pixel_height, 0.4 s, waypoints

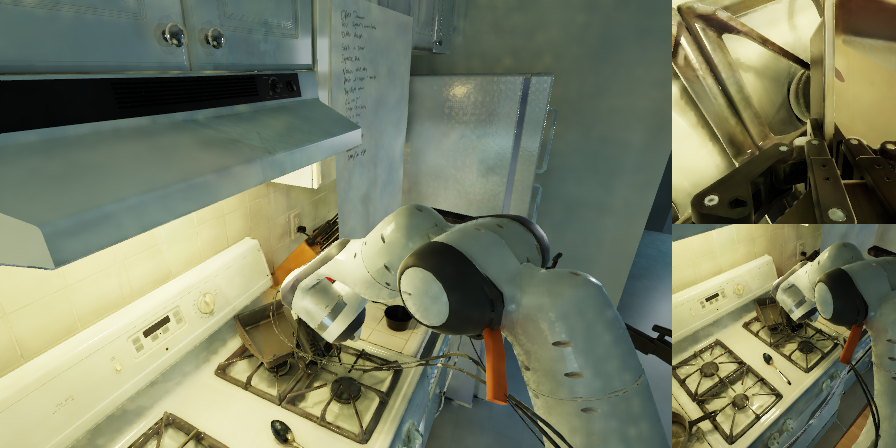R -107 706 790, -51 83 23, -48 -50 72, 9. Camera 763, 0 39 92, 100 0 0

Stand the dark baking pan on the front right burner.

R304344095494500497491
